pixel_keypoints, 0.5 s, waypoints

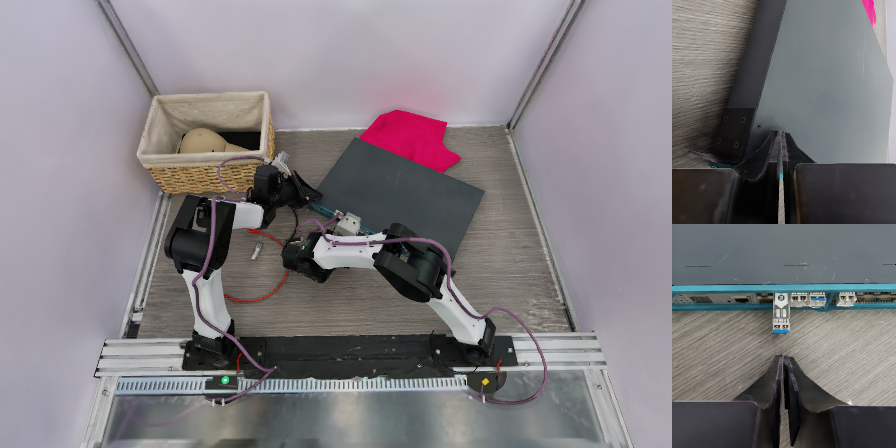R 36 53 1024, 47 -46 76, 86 44 -27, 0. L -56 -91 1085, 64 -36 68, 61 -29 -73, 0. Camera 951, -3 -50 -87

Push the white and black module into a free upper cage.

R495552510514517508519522508 L452476501483456503479459503
